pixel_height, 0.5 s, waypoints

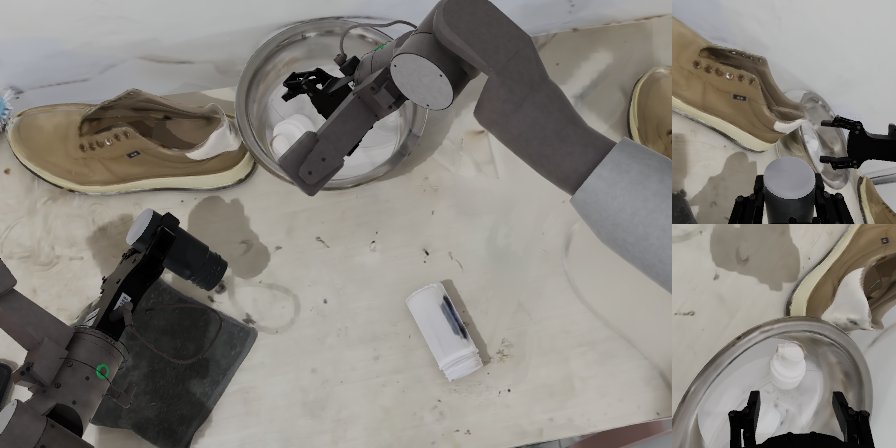R -25 956 463, -46 87 16, -66 -46 59, 69. L -188 915 309, 29 33 90, 61 -79 10, 43. Camera 1053, 0 94 33, 100 0 0

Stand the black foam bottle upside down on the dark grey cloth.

R335130139499483495501 L140251135509501519457
